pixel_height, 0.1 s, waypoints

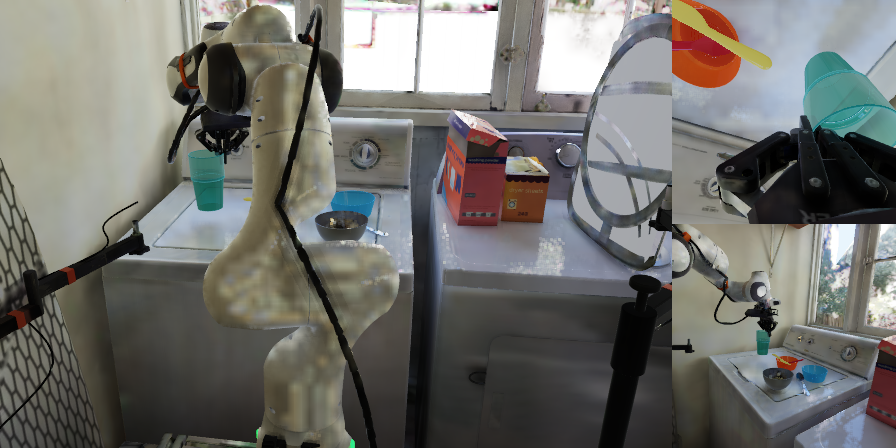R -280 418 1486, -10 94 32, -95 1 -31, 5. Camera 578, 0 37 93, 100 0 0

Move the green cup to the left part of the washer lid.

R222169127500500501495
